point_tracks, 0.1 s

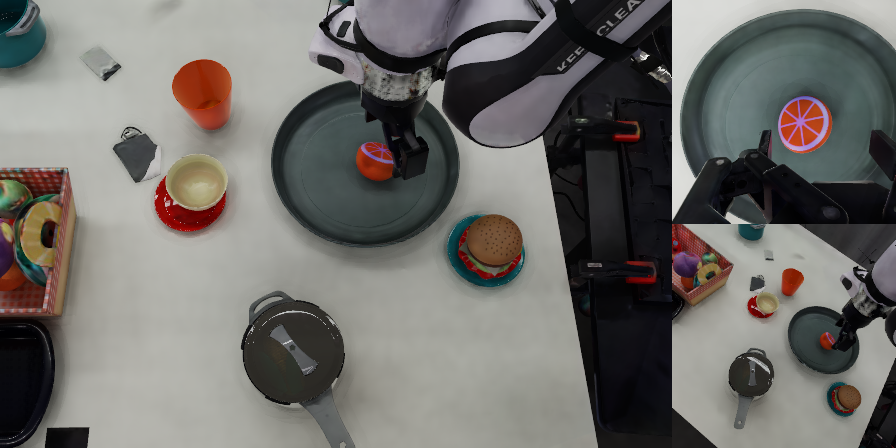R 64 -99 842, 1 37 93, 38 86 -34, 82. Camera 831, 0 -36 -93
0: (393.4, 93.1, 0.730)
1: (370.8, 112.9, 0.859)
2: (403.8, 179.0, 0.824)

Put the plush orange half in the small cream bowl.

0: (385.8, 98.7, 0.747)
1: (362.6, 116.9, 0.876)
2: (396.6, 181.4, 0.842)
